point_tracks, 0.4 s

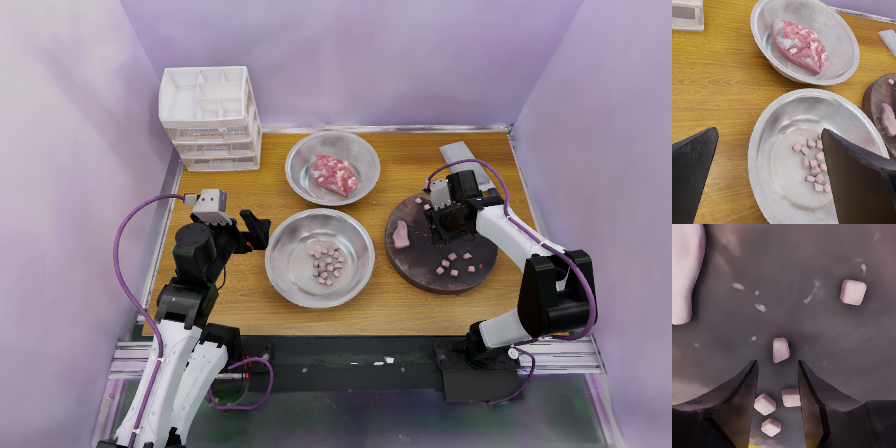R 283 37 1006, -17 14 98, 90 -38 21, 32. L -196 -6 830, 24 -69 68, 94 -1 -34, 86. Camera 965, 0 -50 -87
0: (462.1, 232.8, 0.888)
1: (431.8, 241.5, 1.000)
2: (447.8, 234.1, 1.011)
10: (224.9, 262.1, 0.748)
11: (269.4, 221.2, 0.812)
12: (228.9, 221.8, 0.848)

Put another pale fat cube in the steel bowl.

0: (459.3, 234.0, 0.910)
1: (429.6, 242.5, 1.021)
2: (445.1, 235.1, 1.032)
10: (225.0, 262.1, 0.748)
11: (269.4, 221.3, 0.812)
12: (229.0, 221.8, 0.848)
